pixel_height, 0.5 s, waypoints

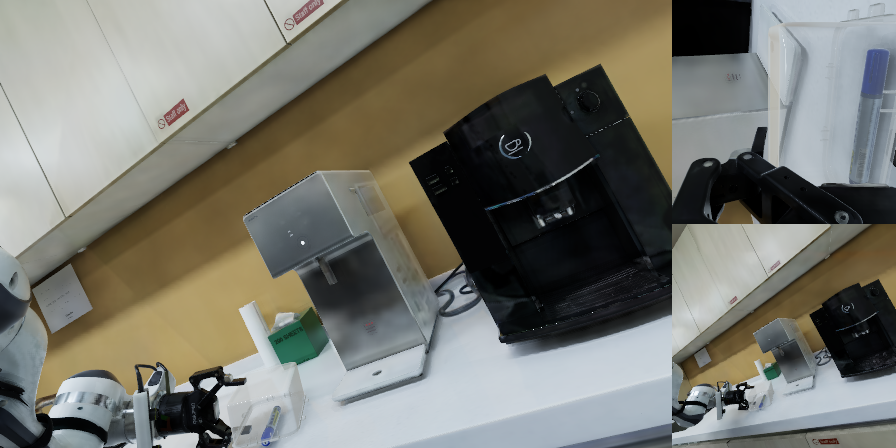R -295 208 747, 94 35 -2, -35 94 0, 88. Camera 272, 2 -3 100, 89 46 0

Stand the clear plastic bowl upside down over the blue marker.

R235418053501501516500
